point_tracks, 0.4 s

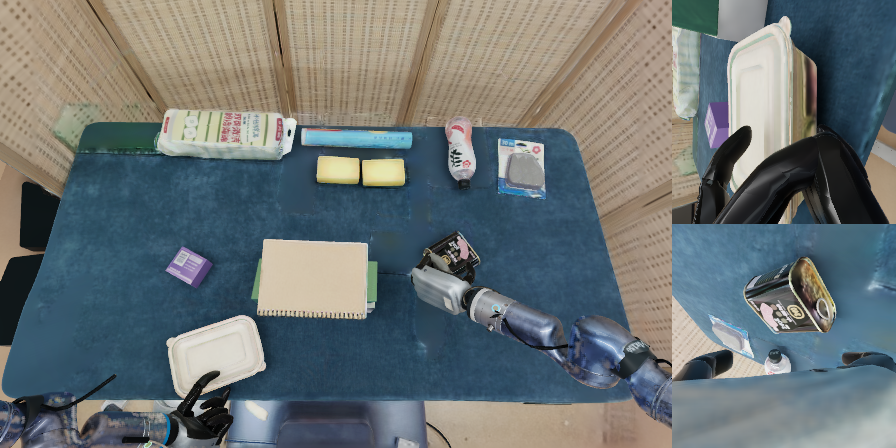R 226 86 752, 43 -26 87, -89 6 46, 89, tips -12 80 135, -18 155 142, -26 78 90, -36 77 70, -51 84 61. L -232 322 734, 7 -57 82, 17 82 55, 53, tips 24 84 124, 42 129 141, 37 73 85, 46 78 65, 62 74 56. Camera 859, 1 -36 -93
0: (433.3, 289.3, 0.648)
1: (472.4, 265.3, 0.727)
2: (418.6, 265.5, 0.777)
3: (-0.012, 0.080, 0.135)
4: (-0.018, 0.155, 0.142)
5: (-0.026, 0.078, 0.090)
6: (-0.036, 0.077, 0.070)
7: (-0.051, 0.084, 0.061)
10: (199.1, 446.2, 0.636)
11: (227.5, 392.8, 0.754)
12: (215.1, 372.1, 0.714)
13: (0.024, 0.084, 0.124)
14: (0.042, 0.129, 0.141)
15: (0.037, 0.073, 0.085)
16: (0.046, 0.078, 0.065)
17: (0.062, 0.074, 0.056)

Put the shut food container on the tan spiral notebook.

0: (436.8, 262.3, 0.665)
1: (477.2, 265.1, 0.745)
2: (422.4, 250.3, 0.797)
3: (-0.012, 0.080, 0.134)
4: (-0.018, 0.154, 0.143)
10: (199.2, 446.3, 0.636)
11: (227.3, 392.4, 0.753)
12: (215.4, 372.7, 0.715)
14: (0.042, 0.130, 0.141)
